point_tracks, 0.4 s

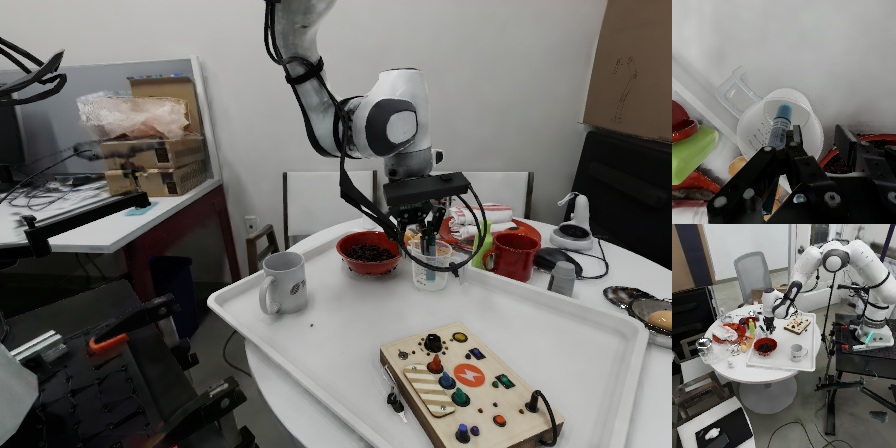R 159 55 701, 15 91 39, -99 15 3, 35. Camera 417, -6 -92 -39
0: (409.3, 196.1, 0.654)
1: (426.3, 249.0, 0.700)
2: (399.9, 252.8, 0.702)

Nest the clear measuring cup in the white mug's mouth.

0: (409.0, 196.3, 0.653)
1: (425.8, 249.4, 0.699)
2: (399.5, 253.1, 0.700)
